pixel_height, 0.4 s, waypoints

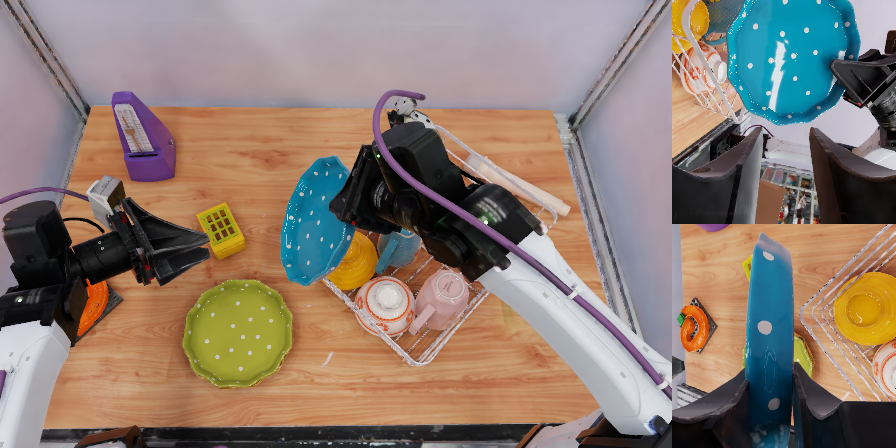R 26 582 341, -43 64 64, 85 52 5, 24. L -180 619 295, 81 22 54, 16 -98 15, 35. Camera 891, 2 88 47, 100 -2 0

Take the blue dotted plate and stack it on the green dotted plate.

R329191342508496512476 L199239259499489501501
